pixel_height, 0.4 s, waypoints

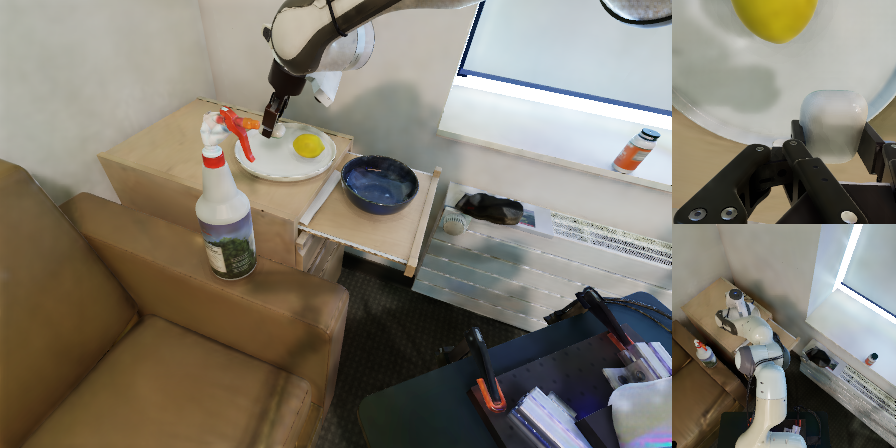R -128 385 705, -35 93 11, -17 6 -98, 44. Camera 484, 5 70 71, 100 -7 0

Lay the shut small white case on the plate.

R263145046502495501460
